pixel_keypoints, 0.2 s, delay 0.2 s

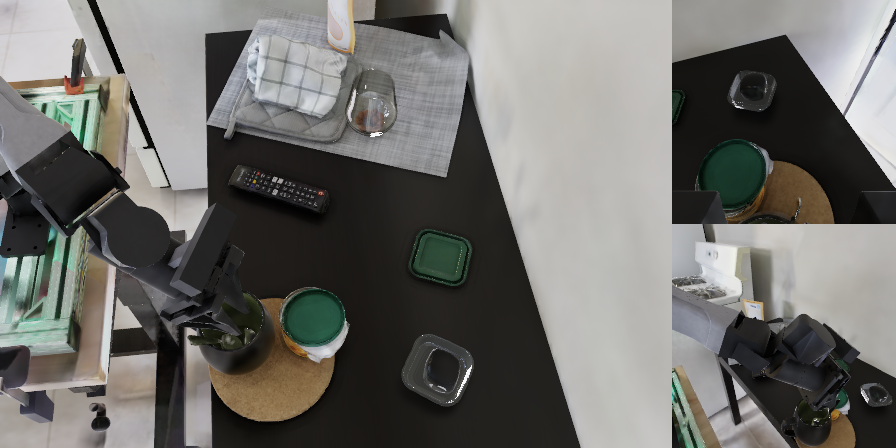R -122 116 752, 76 51 39, -29 81 -50, 27. Camera 880, 0 -51 -86

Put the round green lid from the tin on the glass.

R304516471404572451389617450
